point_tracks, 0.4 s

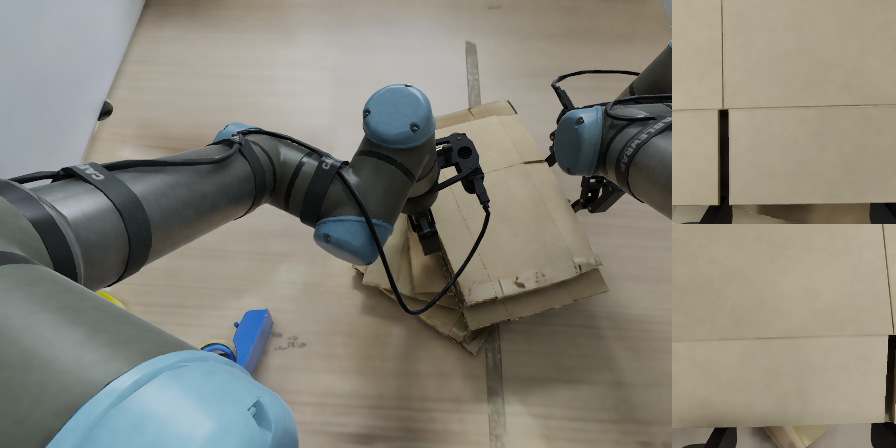R 371 -59 832, -24 48 85, -24 -87 42, 87. L 138 -4 808, 25 37 89, 25 87 -43, 88. Camera 796, -1 -43 -90
0: (607.2, 144.9, 0.730)
1: (571.2, 216.3, 0.809)
2: (543.7, 162.4, 0.855)
10: (411.9, 189.8, 0.700)
11: (431.3, 250.9, 0.785)
12: (410.0, 193.7, 0.831)

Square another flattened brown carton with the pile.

0: (603.9, 149.0, 0.727)
1: (564.6, 219.4, 0.807)
2: (542.2, 164.0, 0.853)
10: (405.3, 176.8, 0.709)
11: (423.4, 240.6, 0.791)
12: (408.4, 183.4, 0.838)
